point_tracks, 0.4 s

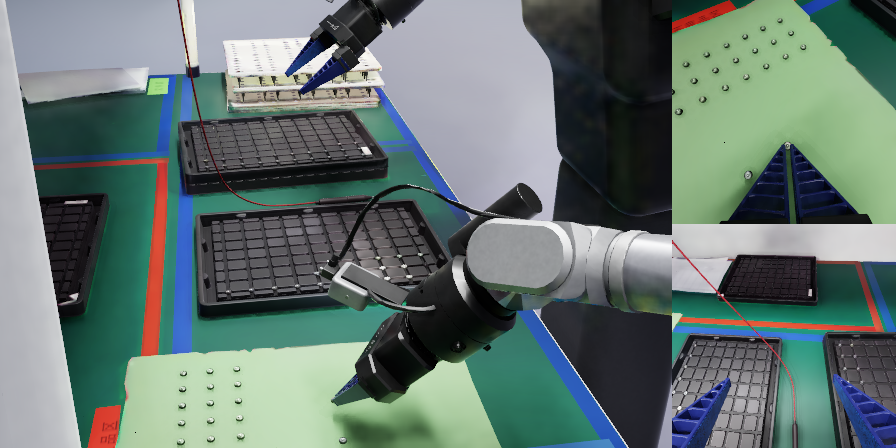R -61 -229 1342, -78 62 5, -27 -41 87, 103. L 5 191 948, -65 52 54, 37 -40 84, 7. Camera 616, 0 -90 -44
0: (356.6, 30.8, 1.336)
1: (306.5, 89.4, 1.289)
2: (288.6, 69.2, 1.396)
10: (416.7, 347.6, 0.883)
11: (345.1, 388.7, 0.959)
12: (336.2, 402.5, 0.937)

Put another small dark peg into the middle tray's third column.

0: (356.7, 30.8, 1.337)
1: (306.6, 89.4, 1.289)
2: (288.7, 69.2, 1.396)
10: (413.1, 309.1, 0.922)
11: (348.6, 347.5, 1.005)
12: (340.3, 356.0, 0.990)
